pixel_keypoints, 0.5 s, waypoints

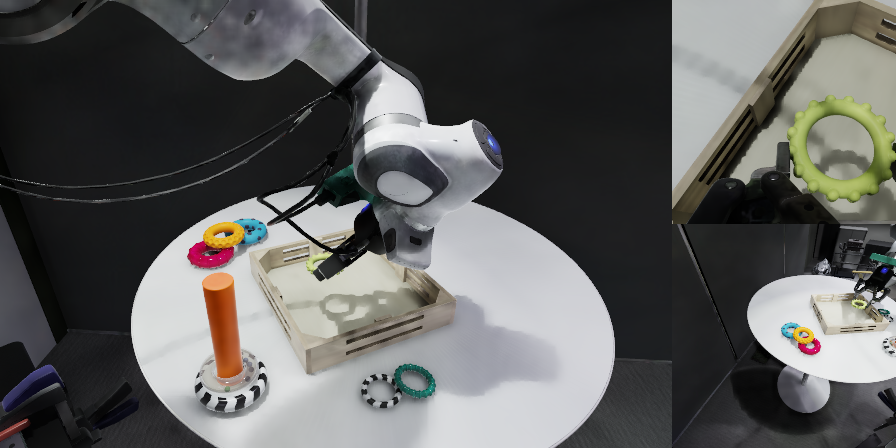R -10 71 765, -57 48 67, 55 -38 74, 64. Camera 533, 1 -88 -48

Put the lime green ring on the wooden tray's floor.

R547550574500598594513581550
